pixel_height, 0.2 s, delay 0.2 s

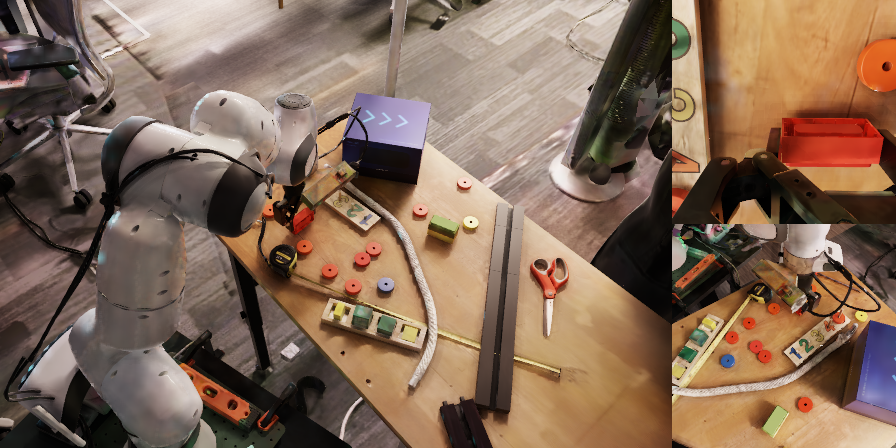R -84 1106 912, 1 100 -5, -67 -3 -74, 64. Camera 1135, 0 78 63, 100 0 0

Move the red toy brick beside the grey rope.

R303217023505497500460
